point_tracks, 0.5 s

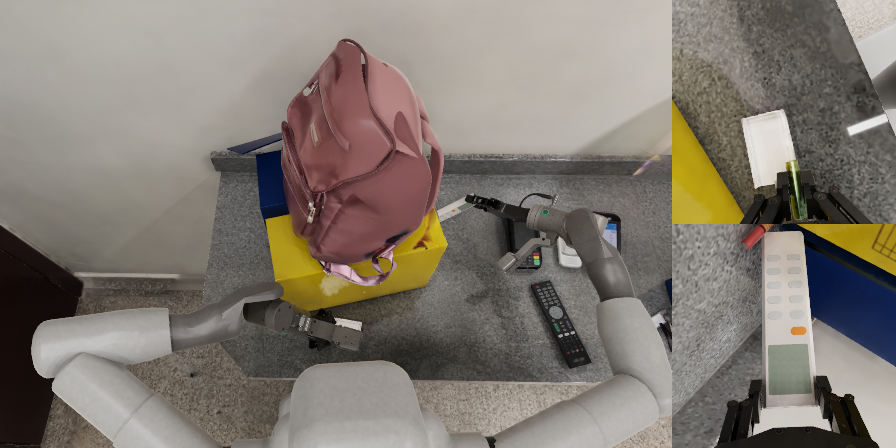R 339 -53 1106, -72 -28 63, -59 -22 -77, 45. L -6 252 1037, 47 36 80, -29 93 -25, 10. Camera 1091, 0 -44 -90
0: (523.1, 215.2, 1.030)
1: (479.3, 205.7, 1.131)
2: (469.8, 198.7, 1.080)
10: (305.8, 324.5, 0.940)
11: (331.5, 340.4, 1.033)
12: (335.3, 327.5, 1.040)

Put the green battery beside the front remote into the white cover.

0: (534.5, 212.2, 1.032)
1: (485.4, 199.6, 1.110)
2: (483.4, 197.0, 1.093)
10: (312.0, 323.6, 0.940)
11: (337.4, 336.4, 1.036)
12: (339.9, 327.8, 1.041)
